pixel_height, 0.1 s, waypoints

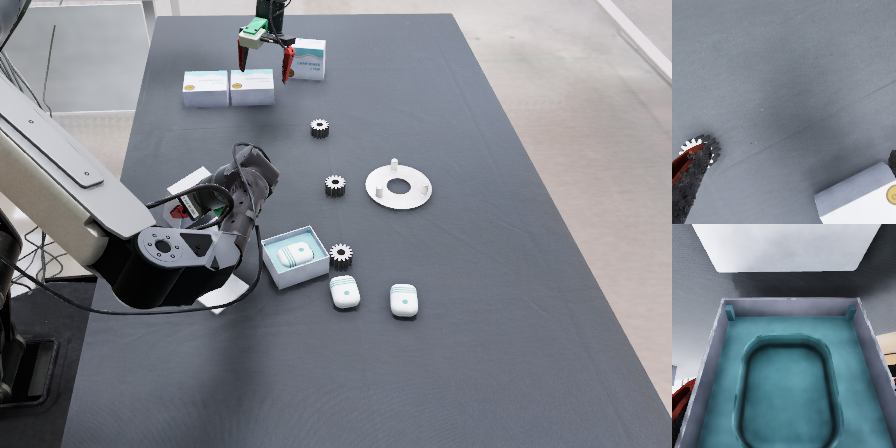R -235 746 801, -56 69 45, -63 -1 -78, 83. L -128 669 1123, -13 94 -31, -92 0 40, 99. Camera 820, 3 71 71, 100 -4 0

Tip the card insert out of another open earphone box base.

R203189085517472451493 L265071151500500500501
